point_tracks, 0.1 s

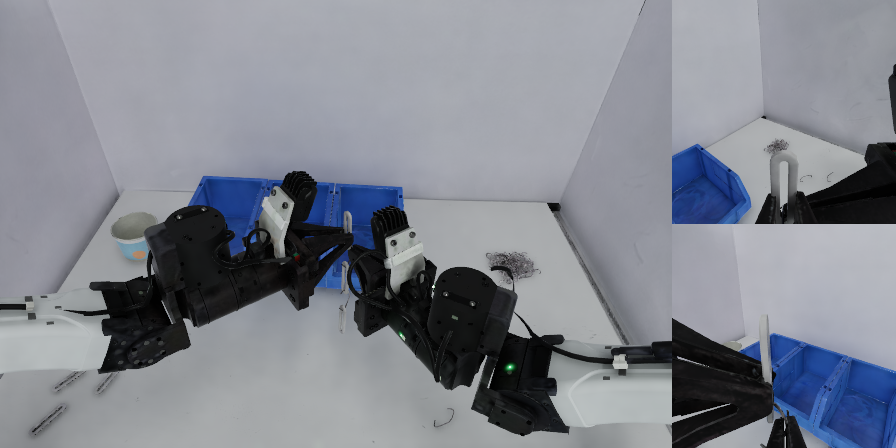R 27 42 576, -54 -54 65, 84 -35 41, 3. L 4 18 555, 83 -33 45, 56 54 -63, 12. Camera 706, 2 -76 -65
0: (419.1, 320.8, 0.499)
1: (349.9, 260.6, 0.572)
2: (364.8, 253.8, 0.581)
10: (250.5, 276.1, 0.501)
11: (347.2, 246.3, 0.545)
12: (332.4, 231.5, 0.565)

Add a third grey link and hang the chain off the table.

0: (419.2, 321.2, 0.499)
1: (349.8, 261.6, 0.573)
2: (364.2, 254.8, 0.582)
10: (250.5, 276.3, 0.502)
11: (346.3, 245.8, 0.547)
12: (333.1, 232.5, 0.565)
